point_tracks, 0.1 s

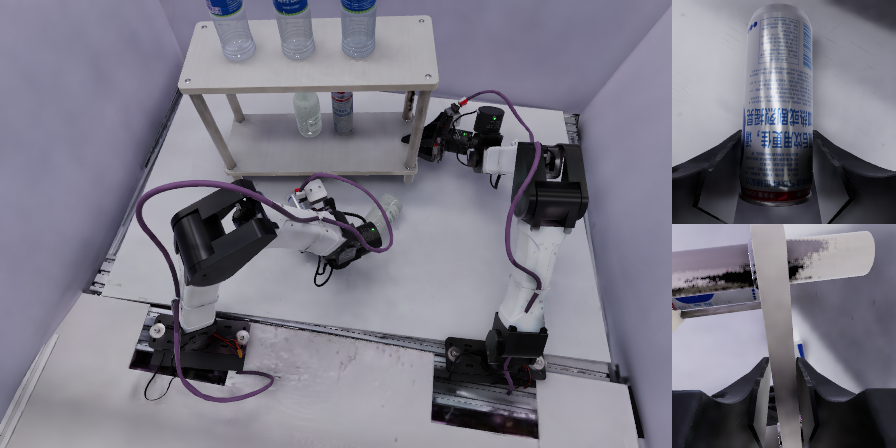R 176 -202 946, -90 -28 34, 15 53 83, 20. L -60 5 906, -40 -45 80, 89 -40 22, 49. Camera 828, 2 -46 -89
0: (456.1, 152.7, 0.904)
1: (407.4, 136.4, 0.929)
2: (407.4, 147.8, 0.962)
10: (330.5, 251.8, 0.811)
11: (323.7, 220.2, 0.914)
12: (297.4, 231.9, 0.899)

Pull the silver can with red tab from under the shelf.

0: (456.1, 154.4, 0.911)
1: (407.6, 141.3, 0.944)
2: (407.6, 147.0, 0.960)
10: (330.3, 252.2, 0.811)
11: (325.8, 220.1, 0.917)
12: (294.9, 233.7, 0.898)
